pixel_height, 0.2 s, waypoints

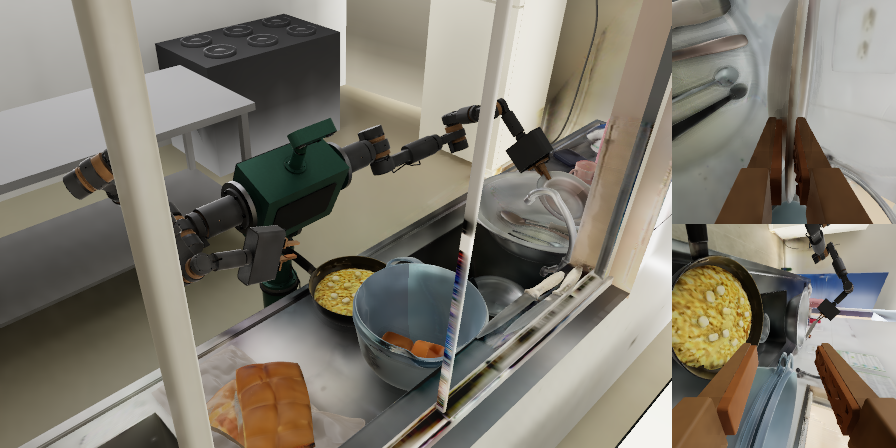R -112 925 1233, 69 33 64, 24 -94 23, 31. L 681 956 1666, 48 62 -62, 37 -79 -50, 5. Base. Head 0 50. Camera 1188, 0 56 83, 100 0 0

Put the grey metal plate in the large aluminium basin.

R293250263500500500499 L545182214499500499495 E500500
